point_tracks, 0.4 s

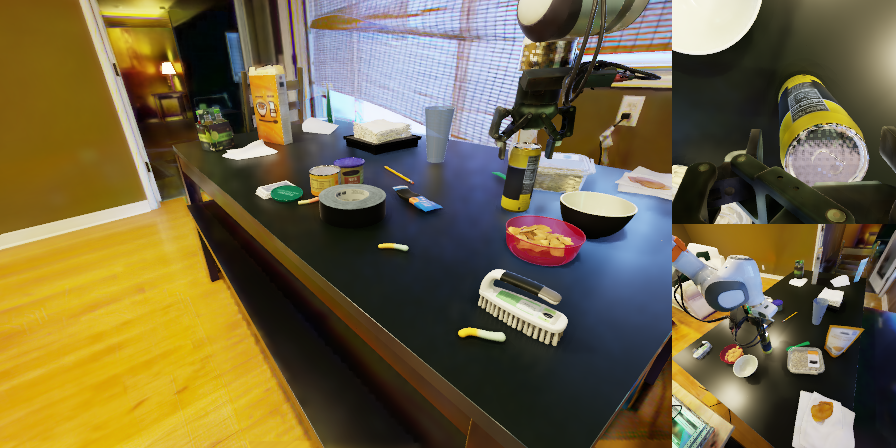R 400 -139 691, 5 89 45, -99 -2 16, 88. Camera 327, -6 -89 -45
0: (536.7, 98.5, 0.637)
1: (551.9, 158.4, 0.682)
2: (497.0, 158.9, 0.699)

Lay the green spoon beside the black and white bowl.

0: (541.2, 76.2, 0.621)
1: (556.2, 138.9, 0.667)
2: (500.2, 139.9, 0.684)
